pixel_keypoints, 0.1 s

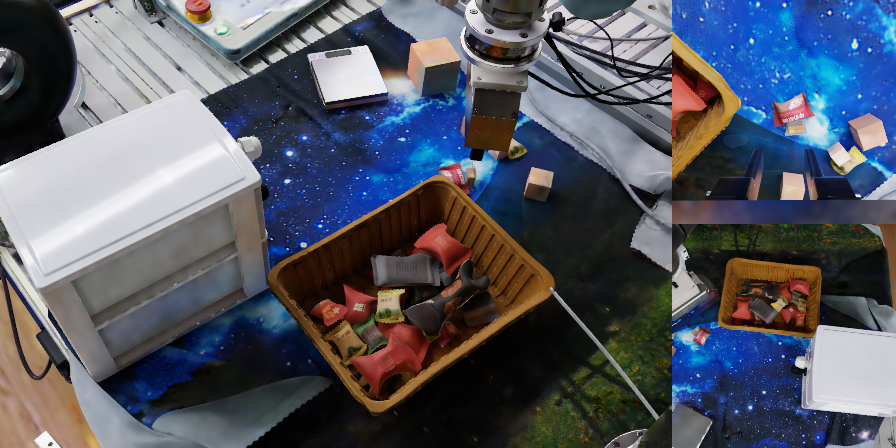R 182 -105 880, -1 61 79, 15 -78 60, 34. Camera 724, 1 -61 -79

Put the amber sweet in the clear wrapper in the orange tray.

R663276530646407526644358528
